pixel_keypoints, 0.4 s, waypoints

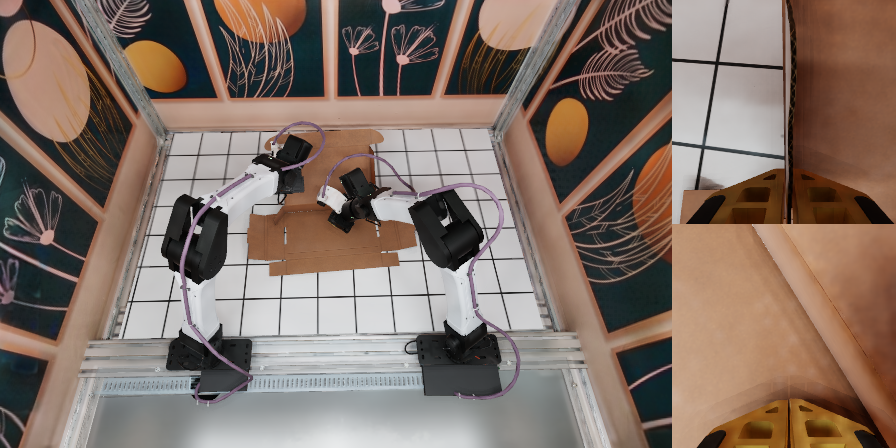R -9 -18 1098, -52 17 84, 42 -81 42, 0. L -148 -116 1038, -16 -6 99, 99 -6 15, 2. Camera 965, 0 -49 -87

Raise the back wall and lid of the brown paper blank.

R519484504496502502498494503 L446433505448440504443441505
